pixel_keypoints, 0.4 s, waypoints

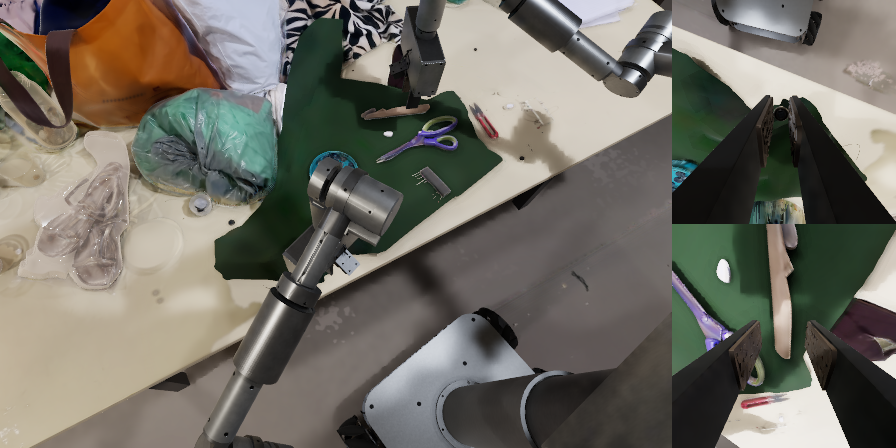R 163 -282 882, 0 41 91, -11 -90 41, 38. L -9 73 736, 1 42 91, -68 67 -30, 12. Base. Camera 750, 0 -42 -91

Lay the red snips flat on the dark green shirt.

R613253500597331501602305497 L493522500490567502500553499 B500500500
